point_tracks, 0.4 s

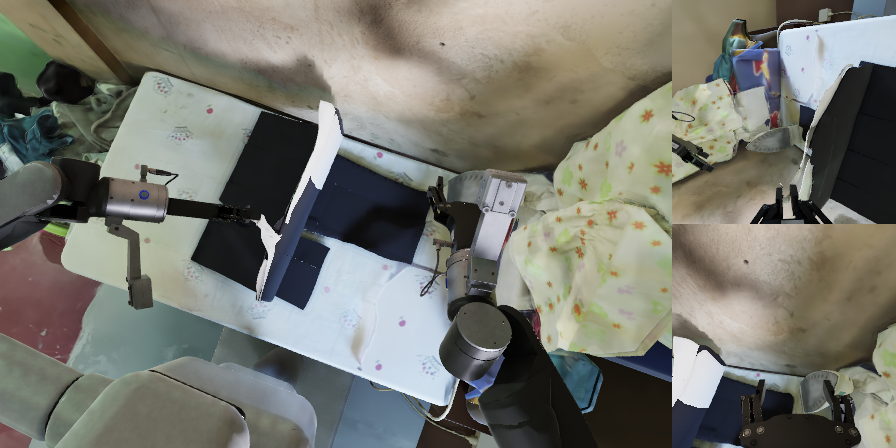R 195 -50 677, 16 -70 70, 98 20 -2, 70. L -137 -12 735, 84 11 53, -53 -5 85, 9. Camera 1052, 0 -18 -98
0: (469.4, 249.2, 0.593)
1: (435.8, 184.6, 0.678)
2: (494.8, 196.5, 0.676)
10: (176.8, 207.2, 0.671)
11: (249.0, 216.2, 0.747)
12: (255.6, 216.8, 0.722)

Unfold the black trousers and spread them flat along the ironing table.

10: (144.8, 197.0, 0.690)
11: (221.9, 206.5, 0.751)
12: (224.5, 205.9, 0.733)
